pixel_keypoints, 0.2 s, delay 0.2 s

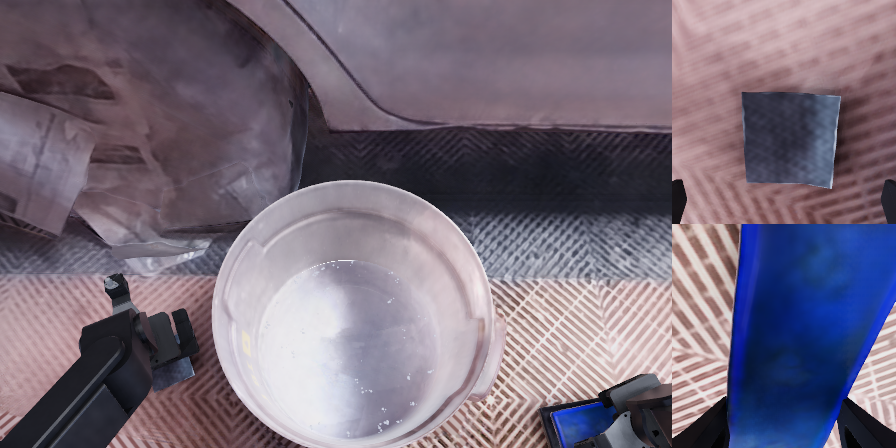R 395 270 758, 6 30 95, -39 -87 30, 53. L -273 195 822, -5 33 94, 92 -36 17, 99. Camera 896, 0 -42 -91

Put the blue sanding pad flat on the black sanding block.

R822798536793823533771762527 L295679500358669500278719500
